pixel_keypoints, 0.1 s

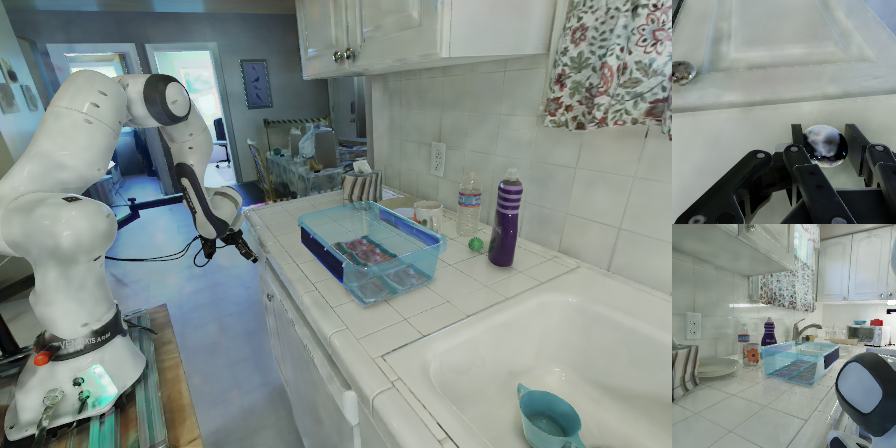R -315 127 1250, 43 67 60, -44 -42 79, 36. Camera 438, -7 -92 -38

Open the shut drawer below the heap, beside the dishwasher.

R381525478402562482399554473
